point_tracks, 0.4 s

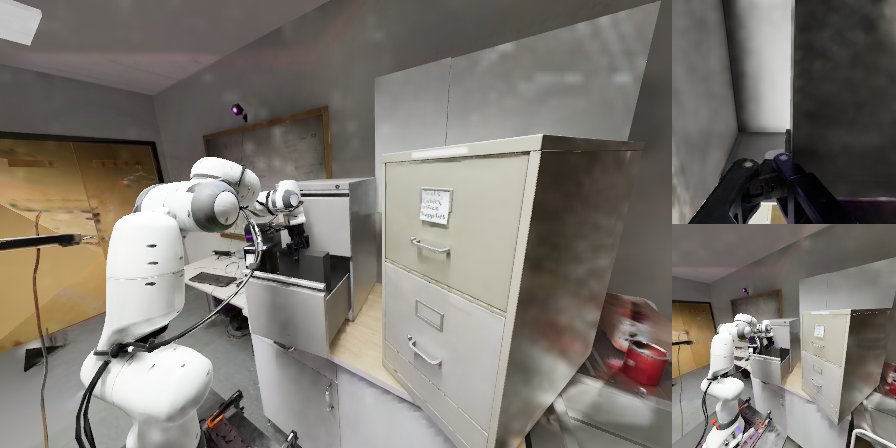R -152 158 994, 16 97 17, 42 -22 88, 58. Camera 730, -5 -97 -23
0: (296.9, 233.5, 0.973)
1: (296.8, 262.8, 0.959)
2: (306.5, 256.5, 1.028)

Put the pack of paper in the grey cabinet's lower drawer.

0: (297.8, 252.8, 0.990)
1: (301.0, 279.6, 0.998)
2: (305.7, 275.5, 1.033)
